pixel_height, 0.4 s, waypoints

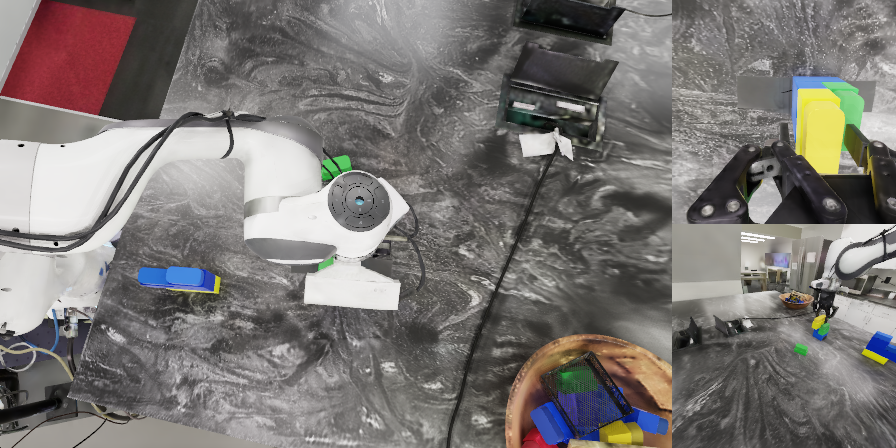R 17 848 147, -2 100 0, -100 -2 9, 55. Camera 961, 0 97 23, 100 0 0

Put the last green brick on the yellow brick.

R345252113500500499499
